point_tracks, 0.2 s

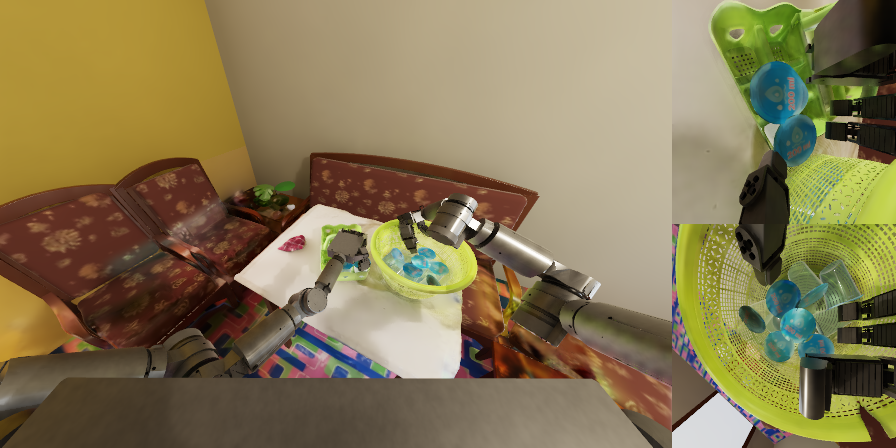R 294 77 703, 10 99 13, -45 16 -88, 89, tips -59 -44 148, -86 -145 146, -62 -164 144, -6 -90 64. L 89 132 729, 31 76 57, -3 -60 80, 68, tips -58 73 135, -70 147 128, -50 178 130, -11 105 32. Base. Camera 664, 1 -78 -63
0: (413.1, 212.6, 0.687)
1: (415.6, 241.1, 0.750)
2: (413.4, 248.5, 0.655)
3: (-0.059, -0.044, 0.148)
4: (-0.086, -0.145, 0.146)
5: (-0.062, -0.164, 0.144)
6: (-0.006, -0.090, 0.064)
10: (350.6, 235.8, 0.660)
11: (357.6, 250.0, 0.764)
12: (360.4, 267.0, 0.693)
13: (-0.058, 0.073, 0.135)
14: (-0.070, 0.147, 0.128)
15: (-0.050, 0.178, 0.130)
16: (-0.011, 0.105, 0.032)
base: (0.000, 0.000, 0.000)

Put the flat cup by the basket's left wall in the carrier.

0: (413.1, 212.6, 0.687)
1: (415.7, 241.0, 0.751)
2: (413.3, 248.6, 0.654)
3: (-0.059, -0.045, 0.148)
4: (-0.086, -0.144, 0.146)
10: (349.6, 233.8, 0.652)
11: (356.6, 248.2, 0.758)
12: (359.4, 265.7, 0.685)
13: (-0.058, 0.074, 0.135)
14: (-0.069, 0.146, 0.128)
15: (-0.050, 0.177, 0.130)
